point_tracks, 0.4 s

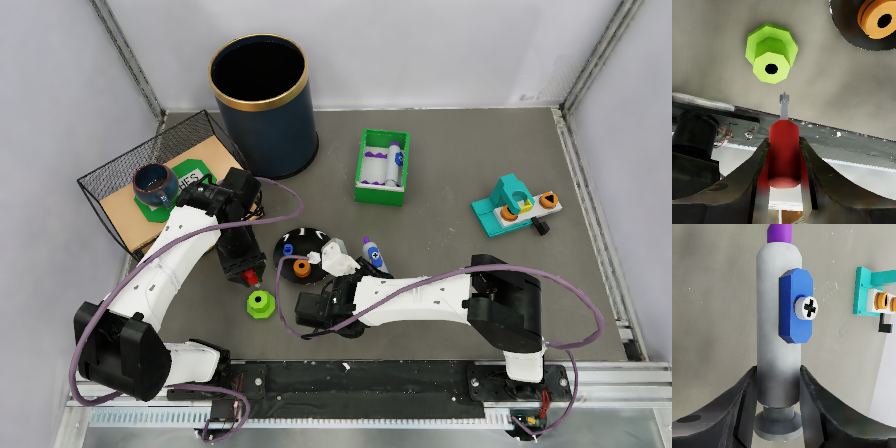R 95 116 921, 26 -43 87, 66 -57 -48, 32. L -167 105 881, 5 44 90, 93 -35 12, 22. Camera 965, -3 -48 -87
0: (370.5, 315.0, 0.817)
1: (372.7, 286.3, 0.934)
2: (390.5, 273.5, 0.909)
10: (236.6, 253.9, 0.773)
11: (261.7, 273.0, 0.883)
12: (241.8, 280.6, 0.878)

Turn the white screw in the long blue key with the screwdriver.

0: (365.5, 318.1, 0.821)
1: (379.6, 279.8, 0.920)
2: (386.2, 275.7, 0.908)
10: (236.2, 240.0, 0.719)
11: (263.2, 258.4, 0.830)
12: (253.5, 263.0, 0.829)
